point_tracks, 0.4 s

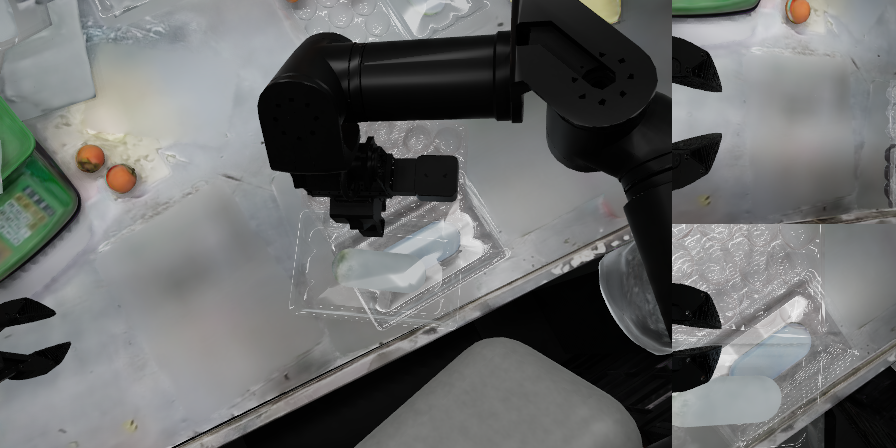R 63 -11 924, 26 22 94, -9 98 -20, 16. L -378 144 871, 39 -5 92, 51 84 -17, 42. Camera 1025, 0 -20 -98
0: (360.8, 194.2, 0.811)
1: (380.6, 203.9, 0.927)
2: (378.7, 228.5, 0.920)
10: (-24.0, 350.4, 0.761)
11: (66.1, 350.5, 0.866)
12: (46.4, 310.6, 0.877)

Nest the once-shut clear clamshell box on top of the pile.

0: (363.9, 194.0, 0.810)
1: (380.9, 204.6, 0.927)
2: (382.6, 218.2, 0.923)
10: (-23.7, 350.6, 0.761)
11: (66.4, 350.7, 0.866)
12: (46.4, 310.5, 0.877)
